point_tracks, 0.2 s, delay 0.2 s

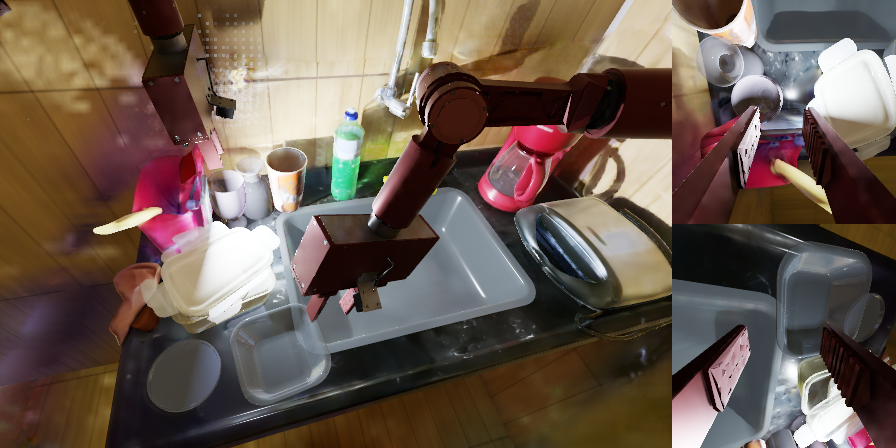R -7 117 452, -38 72 59, -83 2 -56, 48. L -194 -112 510, 4 65 76, 21 74 -64, 30. Base. Head -8 48. Camera 529, 7 -66 -75
0: (367.8, 249.9, 0.381)
1: (350.2, 302.7, 0.471)
2: (309.7, 310.9, 0.433)
10: (183.9, 79.1, 0.418)
11: (213.6, 163.4, 0.494)
12: (214.8, 144.7, 0.526)
base: (0.000, 0.000, 0.000)
head: (-0.147, 0.846)

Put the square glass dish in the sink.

0: (355.7, 280.8, 0.410)
1: (341.6, 324.4, 0.501)
2: (302.3, 332.3, 0.464)
10: (183.9, 79.1, 0.418)
11: (213.7, 163.1, 0.495)
12: (214.7, 145.0, 0.525)
